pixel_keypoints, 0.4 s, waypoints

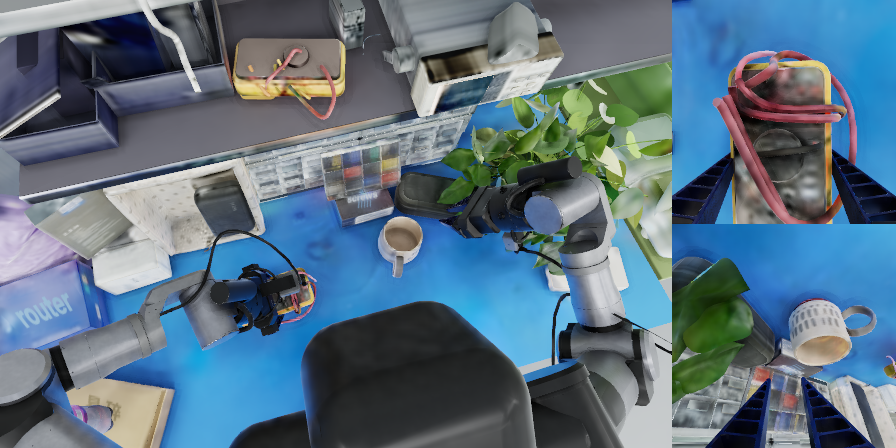R 244 -17 936, -39 10 92, -58 75 -33, 32. L -138 167 978, 33 9 94, 33 92 -20, 86. Camera 1021, 0 -39 -92

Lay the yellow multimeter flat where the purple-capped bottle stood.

R649478500616476500605502500 L412629511444648511434596507
